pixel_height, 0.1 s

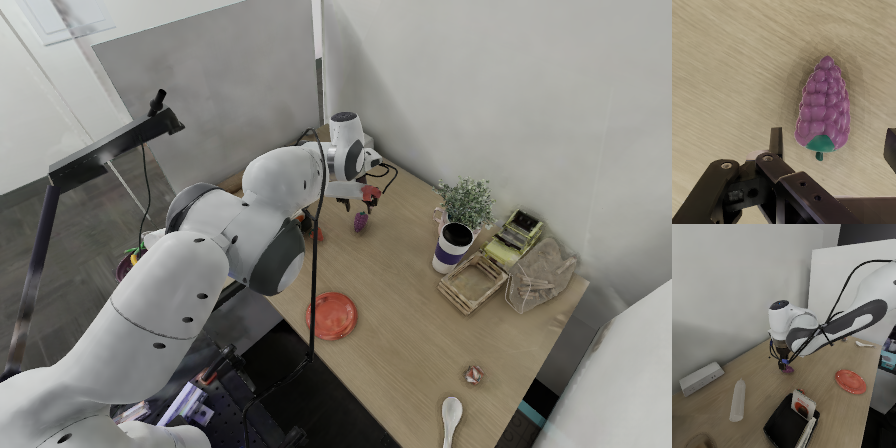R 76 792 691, 16 98 -6, -94 17 29, 70. Camera 868, 0 78 62, 100 0 0

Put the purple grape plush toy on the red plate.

R360217042501497500500
